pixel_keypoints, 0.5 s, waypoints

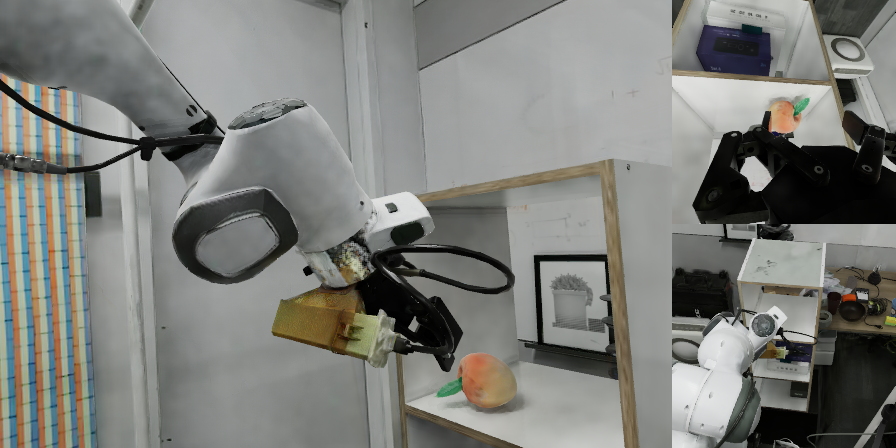R 99 164 529, 47 76 45, -71 2 70, 87. Camera 244, -7 -100 4

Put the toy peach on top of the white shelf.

R580598560661690567586676557
